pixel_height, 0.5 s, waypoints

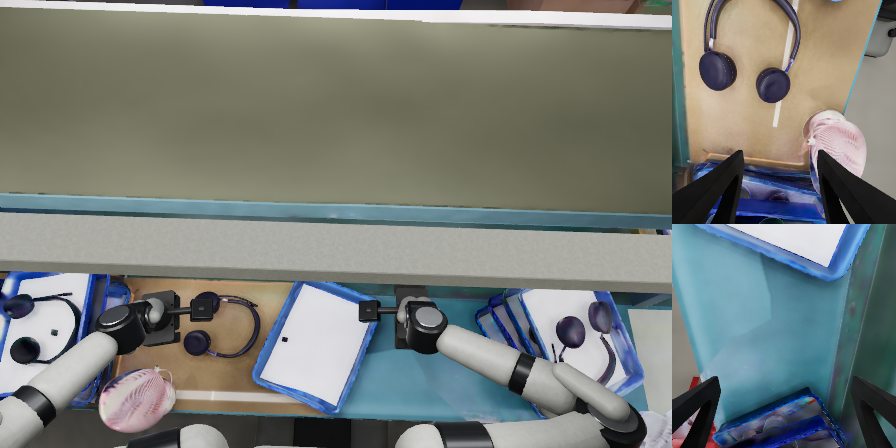R 169 1060 250, 1 100 4, 3 -4 100, 89. L -329 1036 230, 7 100 -1, 14 -2 -99, 49. Camera 1298, 1 91 42, 100 -1 0

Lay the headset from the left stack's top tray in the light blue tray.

L092335282498476492501
